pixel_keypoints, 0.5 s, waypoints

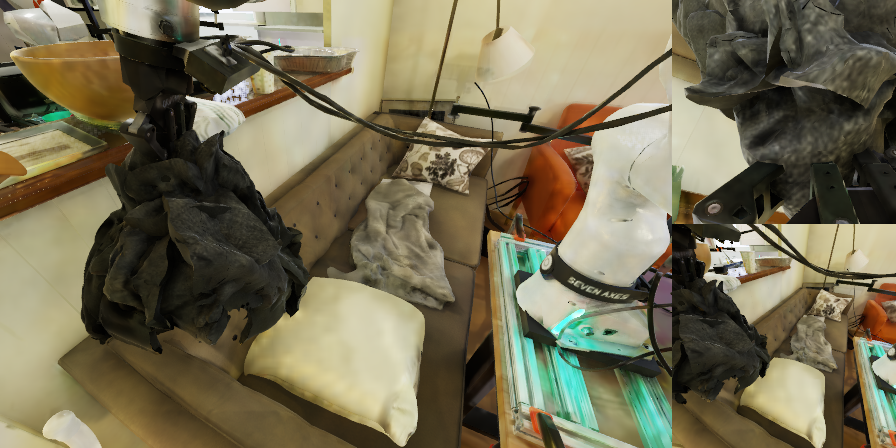R -243 -83 395, -28 74 62, -6 63 -78, 10. Camera 802, 2 -78 -63

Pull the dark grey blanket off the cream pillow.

R286384638294475591286485616
